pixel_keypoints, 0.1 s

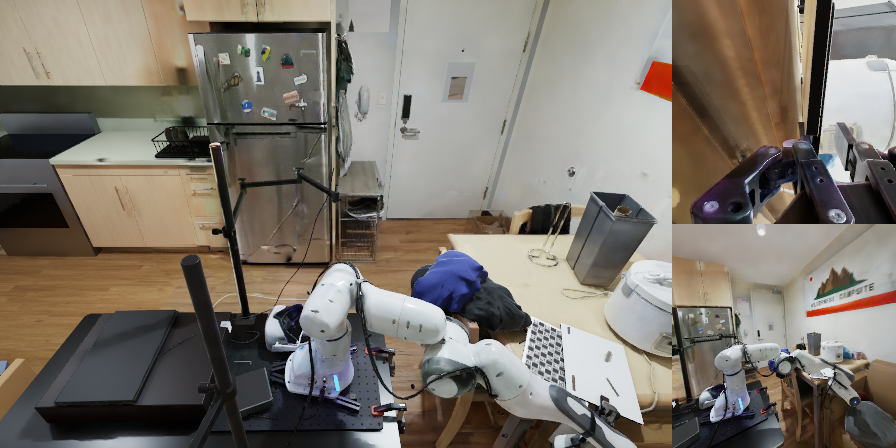R 798 539 1011, 57 -38 73, 12 -84 -53, 27. Camera 1017, 0 -84 -54

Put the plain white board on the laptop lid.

R765816504760771501768761506
